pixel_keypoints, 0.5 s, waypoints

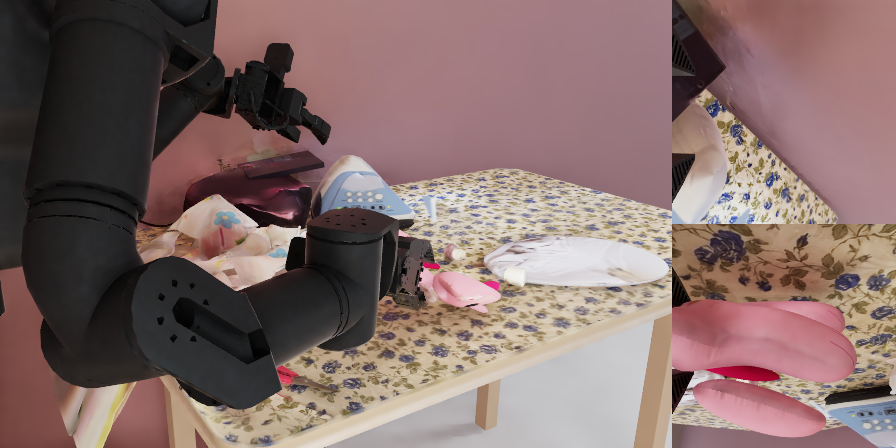R 127 78 999, 37 16 91, 19 -98 10, 43. L -55 -185 1427, 33 28 90, 92 12 -37, 56. Camera 455, 0 -95 -32

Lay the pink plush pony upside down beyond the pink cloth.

R562564500578627498591527502 L451335518484377520455373515
